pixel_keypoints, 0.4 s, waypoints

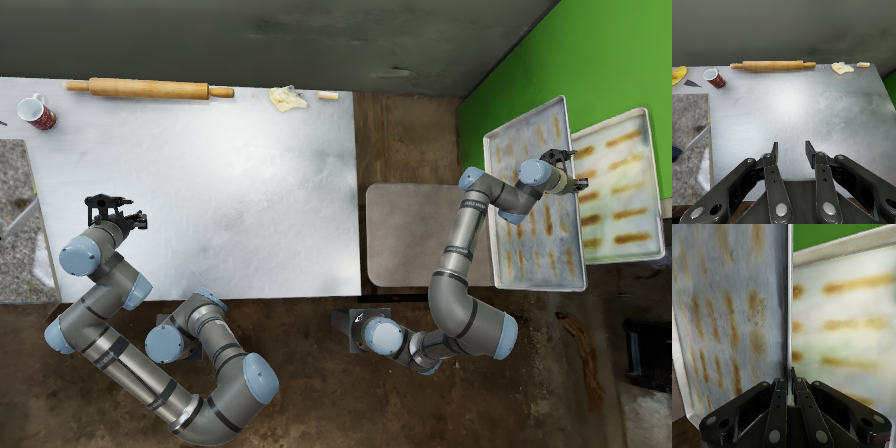R 780 -111 1382, 75 11 65, 66 -12 -74, 7. L -566 -26 1166, -11 -31 94, 99 -1 12, 46. Camera 1632, 14 -15 -98

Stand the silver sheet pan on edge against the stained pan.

R723442512735452509741450514 L280507500307486500286486501
